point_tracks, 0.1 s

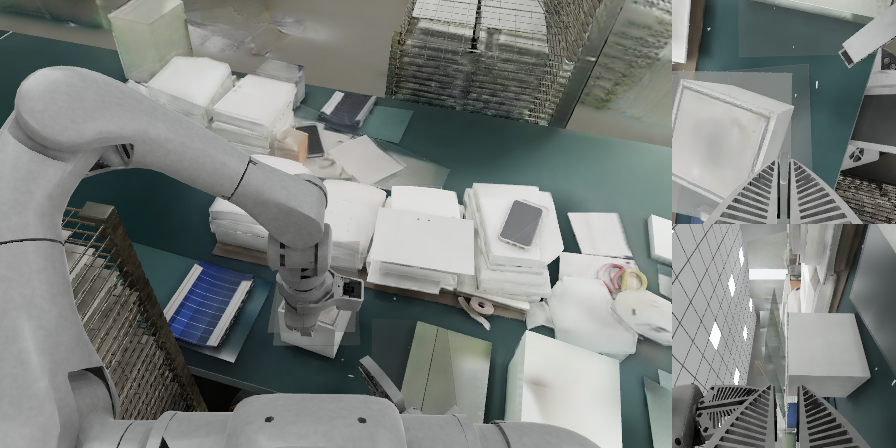R 60 277 903, -53 -64 56, -2 67 74, 21. L -54 204 926, -3 52 86, -4 85 -52, 8. Camera 982, 3 -67 -74
0: (405.2, 421.8, 0.835)
1: (367.9, 362.7, 0.887)
2: (366.5, 372.1, 0.918)
10: (307.0, 304.5, 0.824)
11: (308.1, 333.9, 0.919)
12: (309.1, 320.1, 0.934)

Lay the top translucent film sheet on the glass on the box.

0: (405.3, 421.6, 0.835)
1: (368.2, 362.3, 0.887)
2: (366.7, 372.0, 0.918)
10: (307.0, 307.8, 0.822)
11: (308.2, 337.3, 0.917)
12: (309.0, 324.5, 0.931)
